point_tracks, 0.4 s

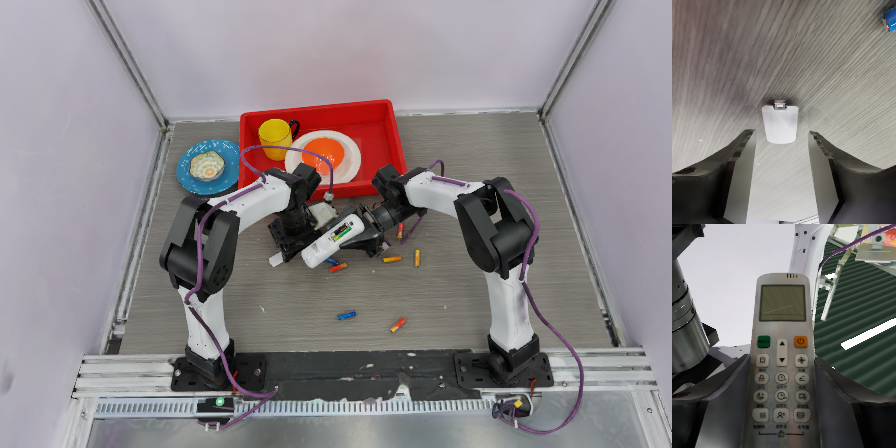R 6 27 877, -85 50 -15, 51 73 -45, 47. L -125 64 1030, 3 51 86, 50 74 -46, 43. Camera 947, -4 -50 -86
0: (386.2, 208.6, 0.895)
1: (330.6, 225.4, 0.892)
2: (346.9, 249.1, 0.862)
10: (277.9, 225.3, 0.926)
11: (291.2, 259.8, 1.015)
12: (279.8, 240.3, 1.044)

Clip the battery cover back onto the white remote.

0: (386.2, 208.6, 0.895)
1: (331.9, 227.3, 0.890)
2: (345.6, 247.1, 0.865)
10: (280.1, 228.7, 0.944)
11: (293.2, 262.3, 1.033)
12: (281.8, 242.5, 1.062)
